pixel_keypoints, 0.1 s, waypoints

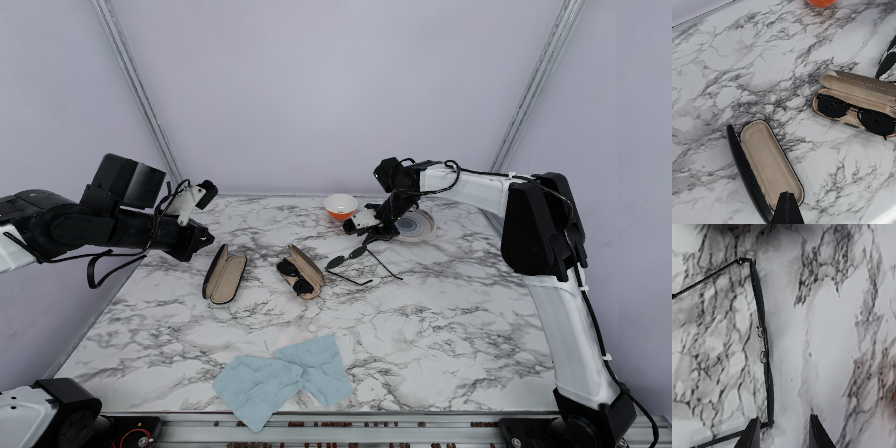R 78 40 716, -51 61 61, -39 -79 47, 29. L -264 32 532, 29 16 94, 88 35 -33, 0. Camera 571, 1 -77 -64

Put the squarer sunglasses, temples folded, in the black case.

R550492526528541524521524519 L318512501377526500370520500
